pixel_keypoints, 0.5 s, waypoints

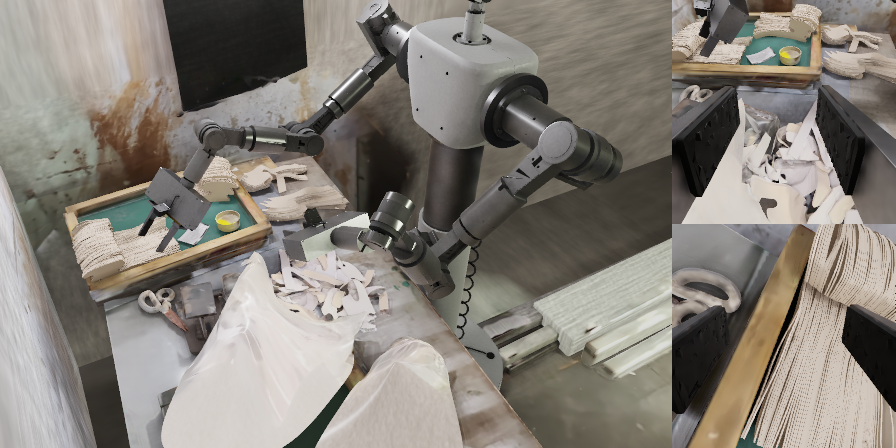R -484 41 1619, -55 82 15, -75 -57 35, 66. L -86 16 1376, -52 -5 85, 81 -35 47, 44. Camera 1126, 0 -80 -60

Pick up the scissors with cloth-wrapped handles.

R358514491351588488329562497 L489516500473504499451517501
